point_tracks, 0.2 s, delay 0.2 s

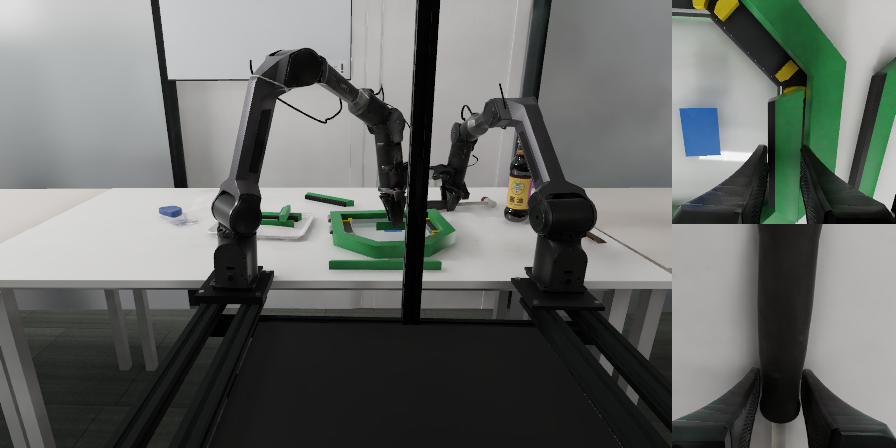R 338 -58 1315, -7 86 51, -21 -51 83, 29. L 137 -10 998, 12 97 22, 6 22 -97, 22. Camera 386, -1 -95 -32
0: (456.4, 168.0, 1.254)
1: (451.6, 208.6, 1.295)
2: (444.6, 200.8, 1.336)
10: (391.0, 167.6, 0.971)
11: (397.7, 221.7, 0.978)
12: (394.1, 217.9, 1.018)

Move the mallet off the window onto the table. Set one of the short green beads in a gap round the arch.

0: (454.8, 167.1, 1.253)
1: (448.1, 205.8, 1.304)
2: (443.9, 200.9, 1.329)
10: (391.8, 168.1, 0.970)
11: (398.0, 221.6, 0.983)
12: (395.6, 219.0, 1.011)
